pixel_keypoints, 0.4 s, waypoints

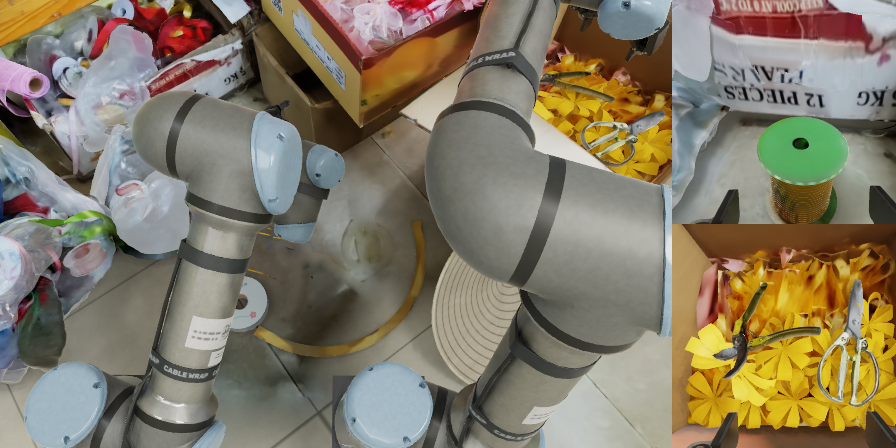R 458 -306 947, 21 27 94, 68 65 -34, 87. L -209 -200 1280, -62 -31 72, 69 -65 32, 88. Camera 1198, -2 -44 -90

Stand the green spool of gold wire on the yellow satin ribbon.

R789161500742204501797257499 L441391513429351510395395510
